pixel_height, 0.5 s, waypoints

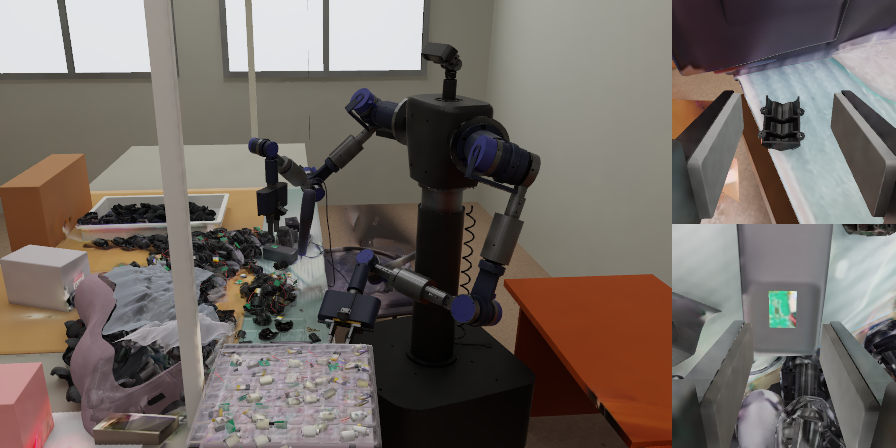R -232 778 2064, 0 100 -1, -46 -1 -89, 29. L 0 841 1339, -28 50 -82, -95 0 32, 40. Camera 892, 0 34 94, 100 0 0

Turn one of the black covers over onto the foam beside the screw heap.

R274231111500500499501 L334363023500500500501
